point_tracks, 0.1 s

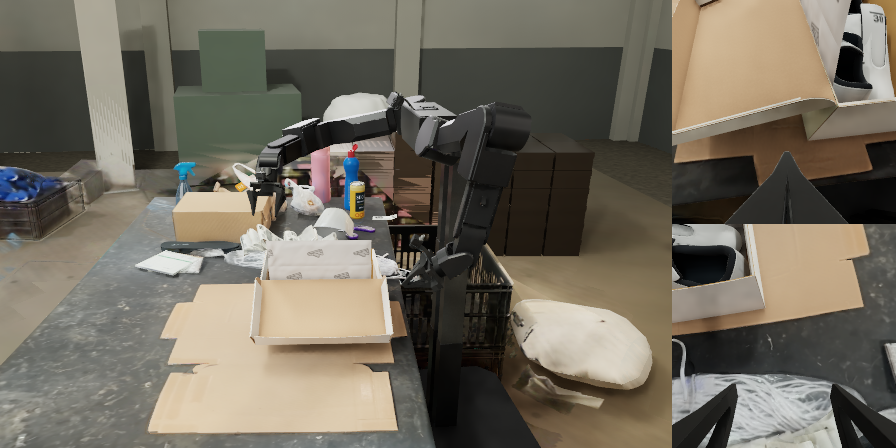R -224 -36 1886, -8 97 -23, -99 -5 13, 69. L 182 153 1535, -79 49 38, 14 -46 88, 0. Camera 811, 0 -94 -34
0: (268.7, 176.1, 1.914)
1: (278.4, 213.2, 1.881)
2: (250.9, 211.8, 1.892)
10: (447.4, 262.1, 1.490)
11: (407.2, 281.7, 1.544)
12: (406.9, 286.0, 1.526)

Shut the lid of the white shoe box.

0: (268.7, 176.1, 1.914)
1: (278.6, 213.2, 1.881)
2: (250.7, 211.8, 1.893)
10: (453.9, 275.7, 1.473)
11: (412.0, 295.4, 1.520)
12: (412.2, 299.8, 1.502)
